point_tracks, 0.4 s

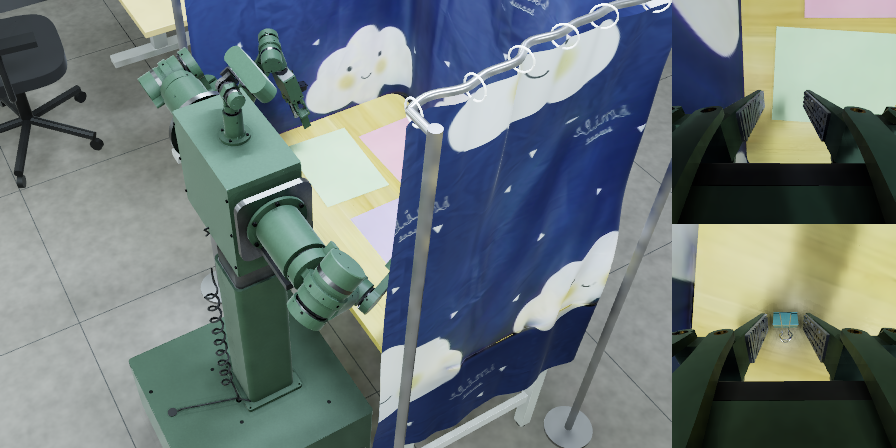R 259 245 2168, -12 76 64, -74 -50 46, 45. L -105 -322 2559, 23 54 81, 51 64 -57, 49. Camera 1781, 0 -68 -73
0: (445.1, 285.4, 2.091)
1: (445.9, 325.4, 2.153)
2: (425.9, 311.5, 2.183)
10: (290.9, 92.7, 2.461)
11: (307.3, 125.3, 2.539)
12: (296.3, 112.5, 2.578)

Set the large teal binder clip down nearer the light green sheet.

0: (444.7, 286.8, 2.094)
1: (438.5, 322.0, 2.165)
2: (432.3, 317.7, 2.175)
10: (290.9, 92.7, 2.462)
11: (307.4, 125.5, 2.538)
12: (296.2, 112.3, 2.579)
